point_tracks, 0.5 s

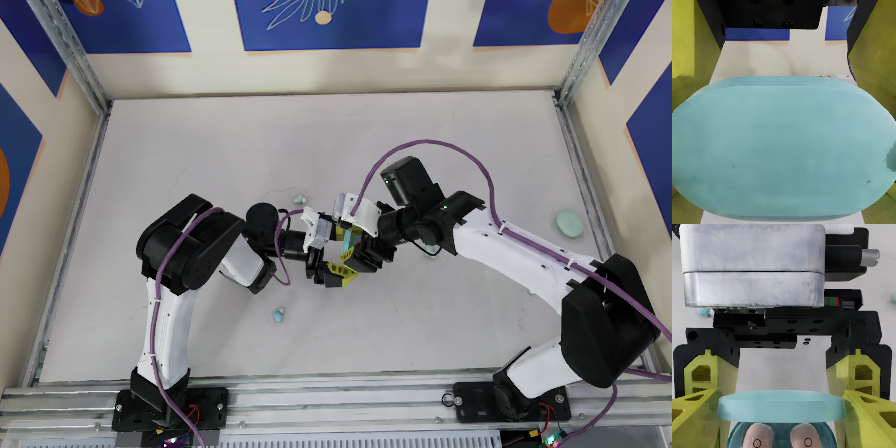R 24 34 916, -69 24 68, 17 -86 48, 60. L 40 58 953, 99 14 -10, -17 84 -51, 72. Camera 959, -2 -51 -86
0: (400.6, 226.8, 0.835)
1: (345.7, 262.1, 0.897)
2: (352.7, 223.6, 0.936)
10: (295.1, 245.7, 0.964)
11: (353.5, 276.6, 0.929)
12: (360.7, 234.2, 0.976)

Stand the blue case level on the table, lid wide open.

0: (425.8, 224.3, 0.824)
1: (369.1, 256.8, 0.893)
2: (378.5, 221.9, 0.930)
10: (295.1, 245.7, 0.965)
11: (353.5, 276.7, 0.929)
12: (360.7, 234.0, 0.977)
